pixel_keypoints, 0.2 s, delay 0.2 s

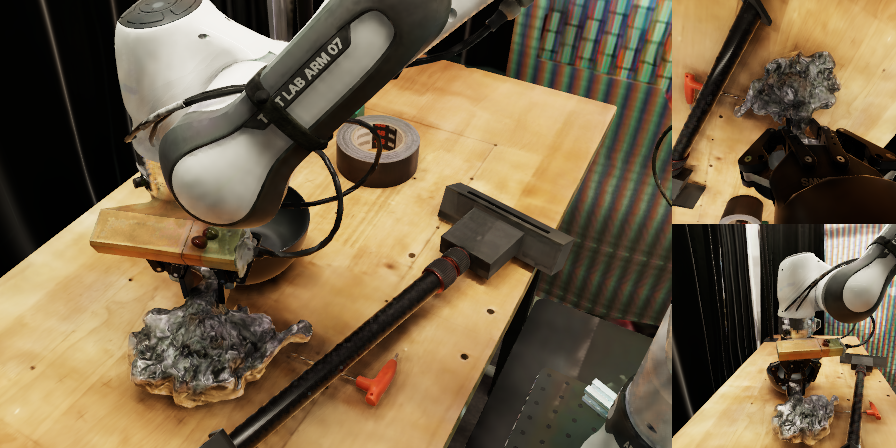R -150 76 772, -2 74 67, -99 -12 11, 34. Camera 639, 0 -74 -67

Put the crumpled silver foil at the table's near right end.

R378326426400471434382467431
